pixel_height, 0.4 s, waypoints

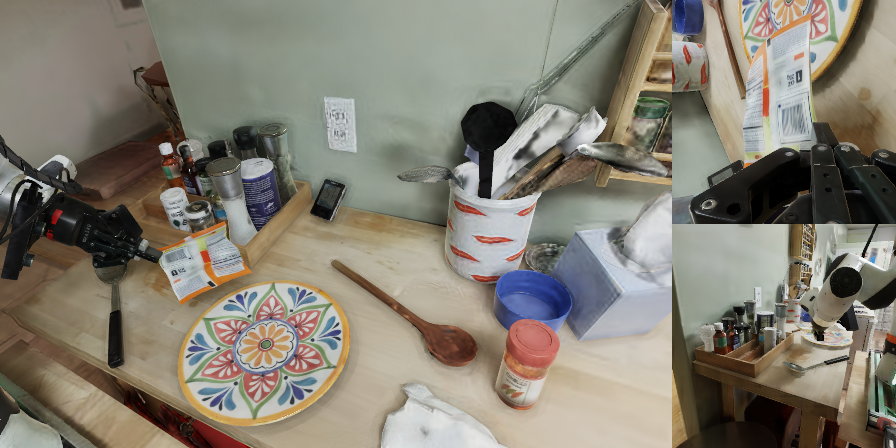R -348 410 513, 81 58 -2, -58 81 -9, 0. Camera 517, -5 59 81, 100 9 0

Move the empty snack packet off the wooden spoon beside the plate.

R128269065493502505499
